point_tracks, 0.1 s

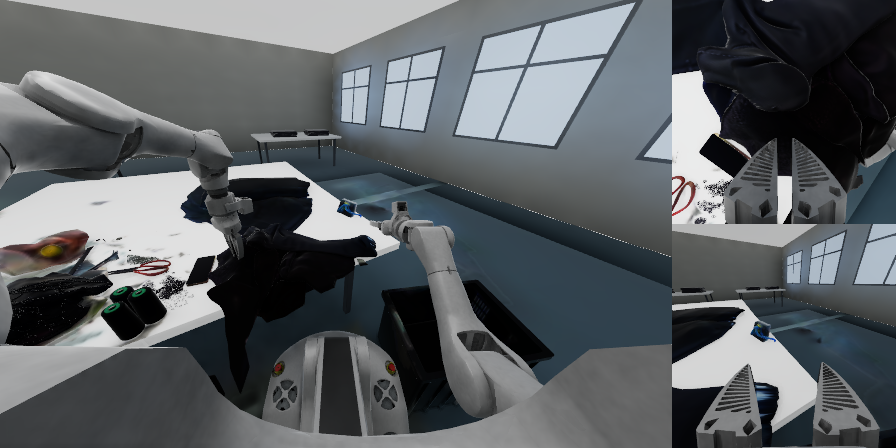R 222 -6 876, -4 -11 99, 100 -1 4, 118. L -372 112 726, -2 86 51, 83 30 -47, 23. Base. Camera 587, 2 -86 -51
0: (393.7, 225.6, 0.757)
1: (369.7, 222.8, 0.874)
2: (399.7, 222.4, 0.879)
10: (229.4, 226.6, 0.665)
11: (241.1, 255.8, 0.716)
12: (234.4, 251.6, 0.736)
base: (0.000, 0.000, 0.000)

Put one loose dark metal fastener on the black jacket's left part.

0: (393.7, 225.6, 0.757)
1: (369.6, 222.8, 0.874)
2: (399.7, 222.4, 0.879)
10: (226.3, 219.0, 0.639)
11: (239.0, 249.8, 0.691)
12: (231.9, 245.4, 0.712)
